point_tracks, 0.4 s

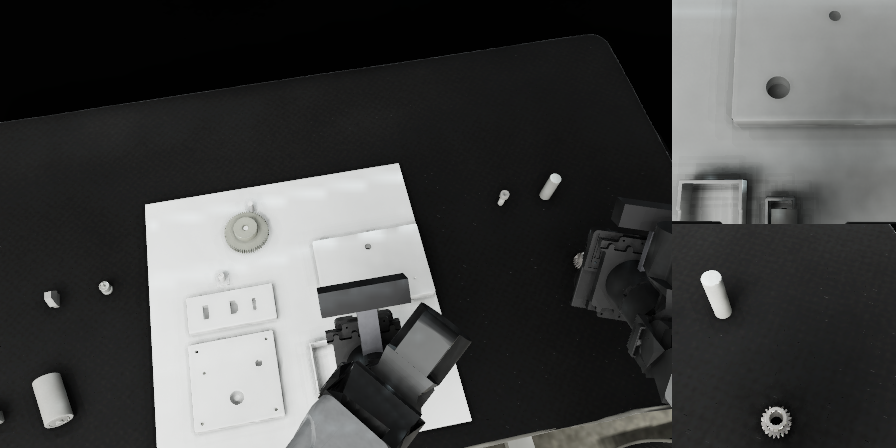R 339 78 760, 12 -33 93, 99 15 -8, 48. L 37 182 717, -9 -14 99, 98 -16 7, 12. Camera 763, 0 -46 -89
0: (630.4, 330.8, 0.648)
1: (571.5, 279.9, 0.763)
2: (625.4, 288.2, 0.757)
10: (383.2, 419.3, 0.599)
11: (379.1, 370.5, 0.718)
12: (353.5, 375.2, 0.716)

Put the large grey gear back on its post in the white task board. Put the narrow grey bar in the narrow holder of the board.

0: (631.2, 330.3, 0.645)
1: (572.4, 278.6, 0.760)
2: (626.3, 286.7, 0.754)
10: (383.4, 416.2, 0.601)
11: (373.9, 368.7, 0.719)
12: (357.8, 371.8, 0.718)
